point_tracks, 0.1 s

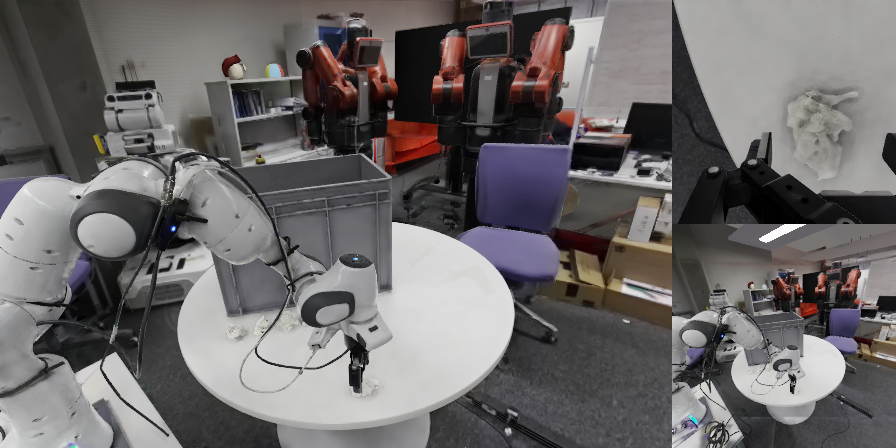R 63 382 874, 6 91 42, 26 -42 87, 84. Camera 745, -7 -91 -40
0: (359.8, 340.3, 0.824)
1: (357.0, 394.7, 0.829)
2: (365.3, 361.2, 0.919)

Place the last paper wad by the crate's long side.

0: (361.6, 344.8, 0.829)
1: (359.2, 399.4, 0.832)
2: (367.5, 366.3, 0.923)
